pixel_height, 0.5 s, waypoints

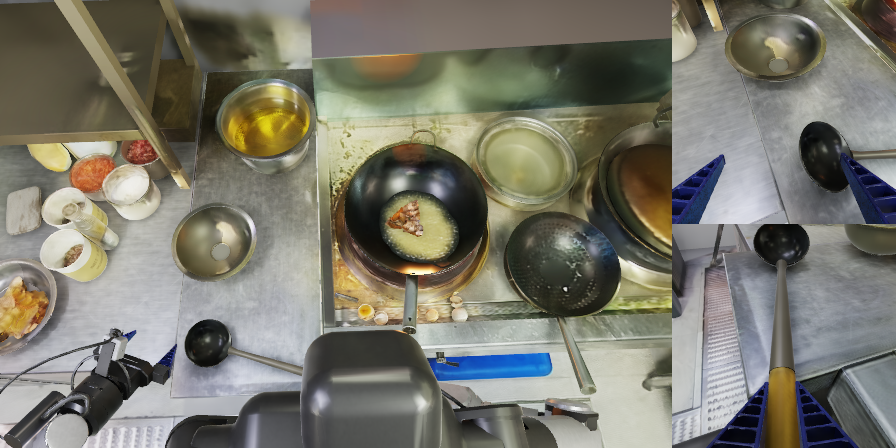R -26 1168 100, -88 39 26, 27 -3 96, 25. L -420 1010 170, 26 59 77, 95 -2 -31, 103. Camera 1186, 0 91 42, 100 0 0

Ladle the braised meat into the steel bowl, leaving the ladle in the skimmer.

R327372059500501501475
